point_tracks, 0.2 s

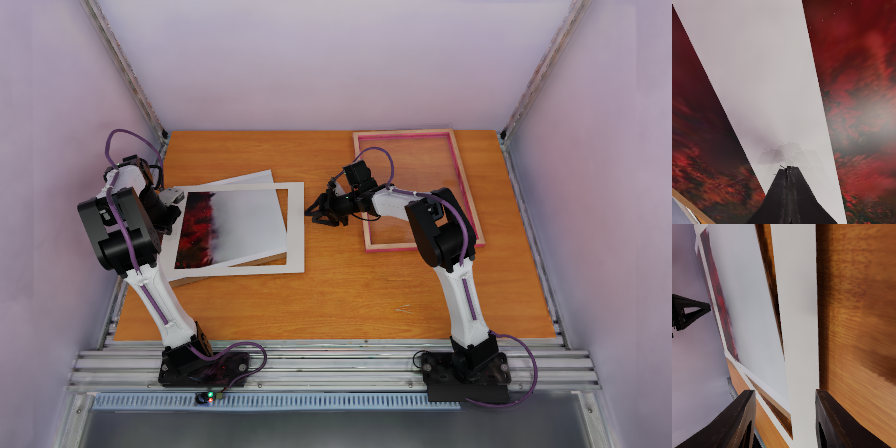R -66 -24 1076, -86 26 45, 51 50 70, 30. L -468 18 1069, 0 53 85, 98 18 -12, 0. Camera 967, 1 -51 -86
0: (350.0, 203.6, 1.022)
1: (307.6, 210.9, 1.058)
2: (317.5, 220.1, 1.093)
10: (150.6, 205.6, 0.967)
11: (171.5, 231.0, 1.067)
12: (164.9, 229.7, 1.070)

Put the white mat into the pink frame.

0: (348.3, 206.9, 1.039)
1: (305.4, 215.1, 1.064)
2: (314.3, 223.4, 1.102)
10: (153.3, 207.1, 0.985)
11: (173.4, 231.1, 1.087)
12: (166.9, 229.6, 1.089)
